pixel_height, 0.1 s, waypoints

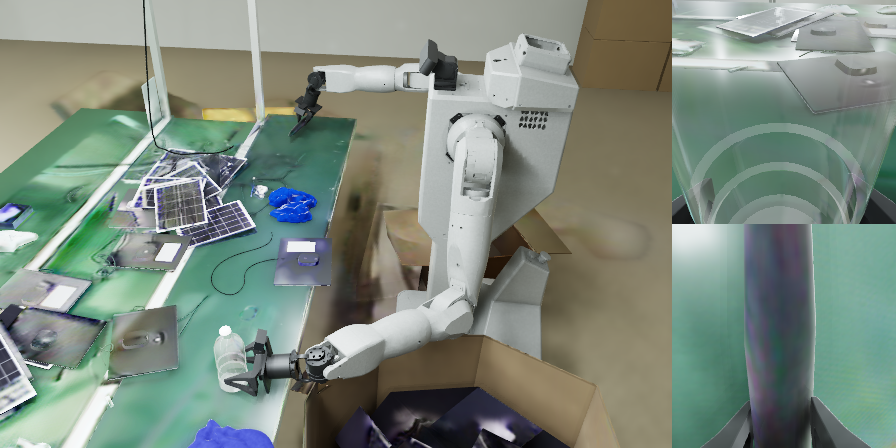R -142 1062 2327, -32 94 8, -87 -33 36, 29. L -244 1067 955, -99 14 5, 5 -1 100, 69. Camera 1114, 0 56 83, 100 0 0

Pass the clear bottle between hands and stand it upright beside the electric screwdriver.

R308121047500501500471 L232370046500500499459
